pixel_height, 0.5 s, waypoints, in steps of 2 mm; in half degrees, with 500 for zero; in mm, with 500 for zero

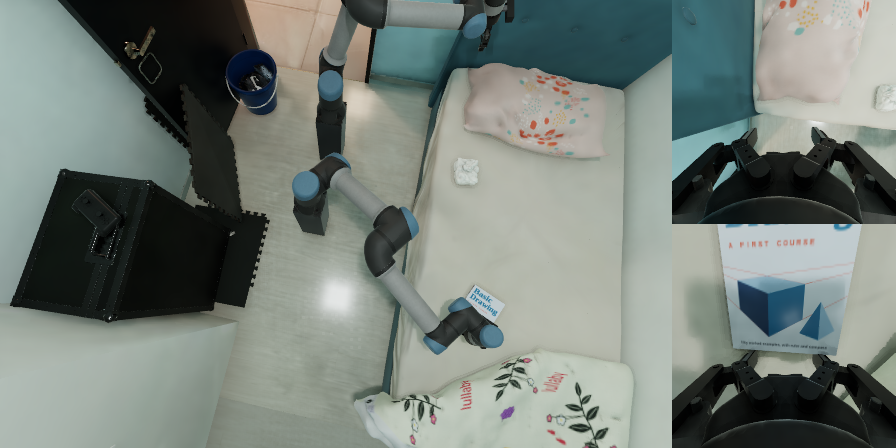R 552 1399 -155, 6 99 -9, 80 -10 -59, 85. L 624 1099 1078, 18 98 1, -12 3 -99, 85. Camera 1881, 0 97 23, 100 0 0

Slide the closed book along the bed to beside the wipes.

R470327242500485500501 L481041391500500500501
